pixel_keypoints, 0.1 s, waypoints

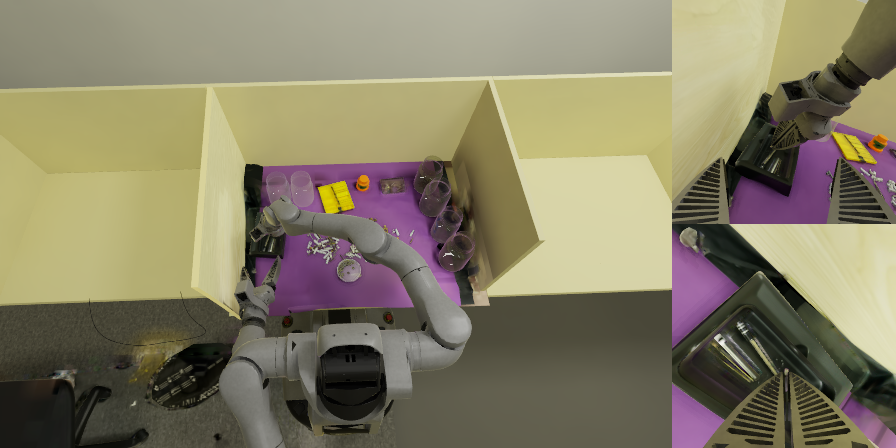R -265 27 1473, -26 20 95, -63 -77 -1, 4. L -254 138 1272, -5 -64 77, 94 -29 -18, 119. Camera 1352, 0 -46 -89

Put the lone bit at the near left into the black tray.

R436501500435512500433509500
